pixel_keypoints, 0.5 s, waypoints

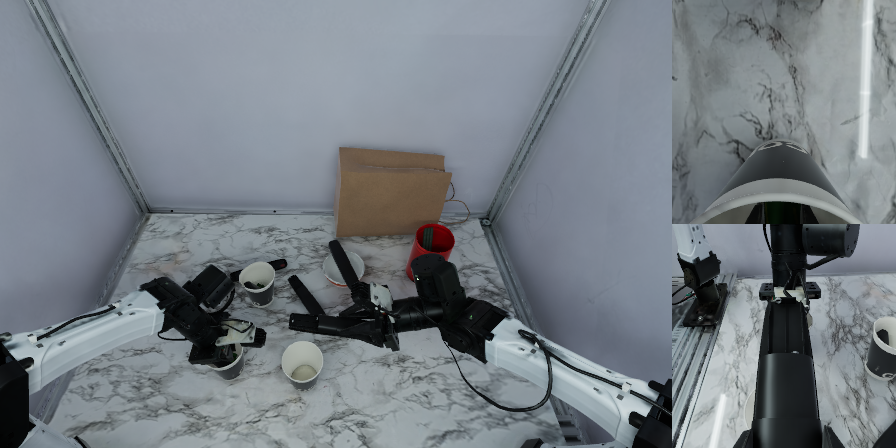R 19 186 654, -95 22 24, 1 -72 69, 33. L -235 285 775, 25 67 70, 0 72 -69, 19. Camera 853, 2 -68 -73

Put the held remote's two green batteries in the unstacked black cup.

R574634500511656518510641482 L366657502392705505395683499
